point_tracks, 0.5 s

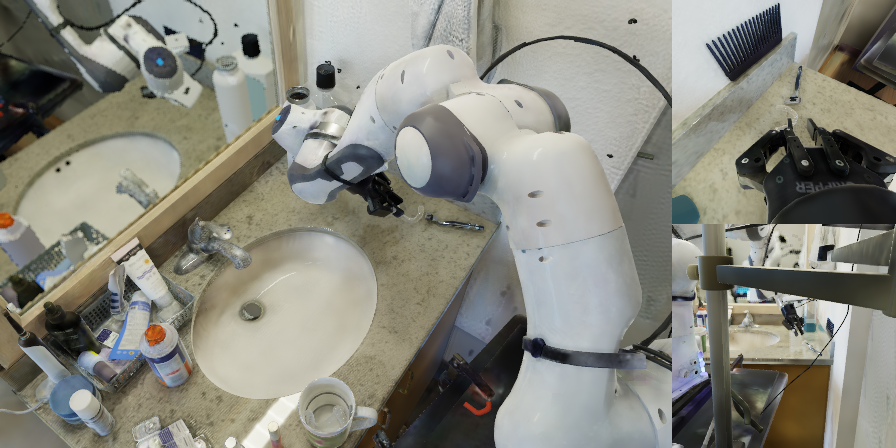R 137 -40 1185, 71 46 53, -2 77 -64, 32. Camera 942, 0 -64 -77
0: (360.6, 179.2, 1.121)
1: (396.6, 197.8, 1.202)
2: (397.9, 215.1, 1.169)

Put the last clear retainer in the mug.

0: (373.5, 183.8, 1.140)
1: (408.8, 203.9, 1.217)
2: (408.9, 221.0, 1.184)
